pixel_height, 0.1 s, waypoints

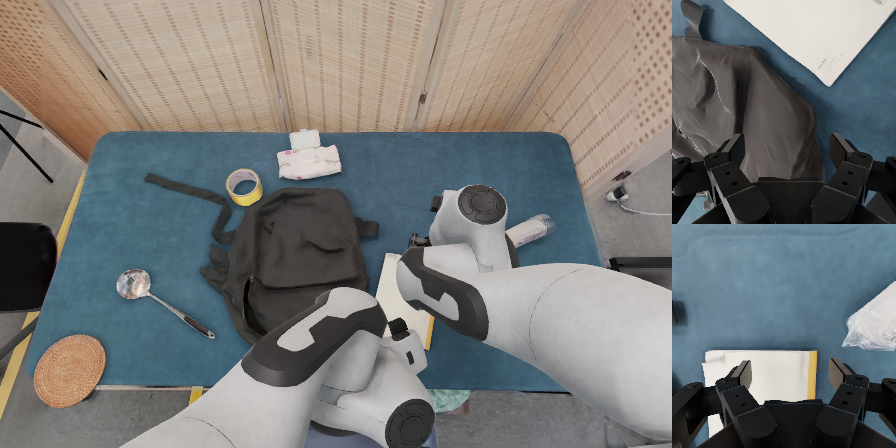R 221 803 279, 4 99 10, 97 -1 -23, 70. L 22 779 104, -19 87 45, 32 49 -81, 75. Camera 888, -1 91 41, 100 1 0

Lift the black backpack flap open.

R436258085500501501501 L355330107502499501501
